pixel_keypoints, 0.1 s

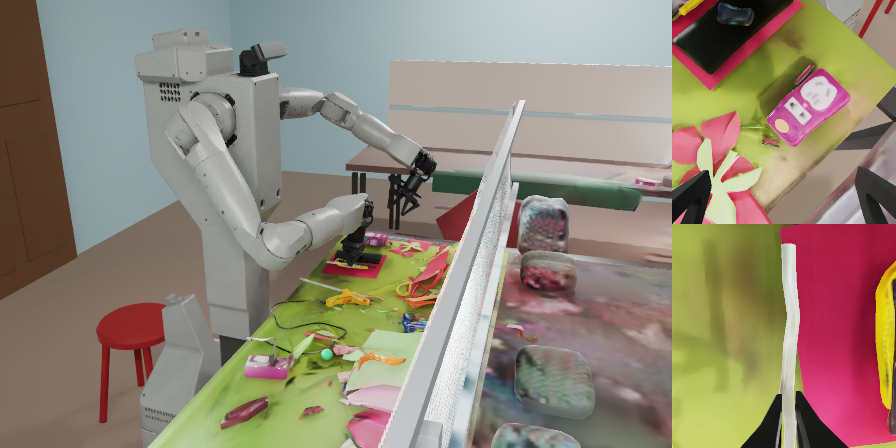R 50 132 2035, -17 89 42, 41 -32 85, 9. L 236 -57 2321, -54 84 0, -47 -31 83, 89. Camera 881, 0 -94 -34

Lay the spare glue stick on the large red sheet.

R527515525521563524522560520 L577440500551471502569485498
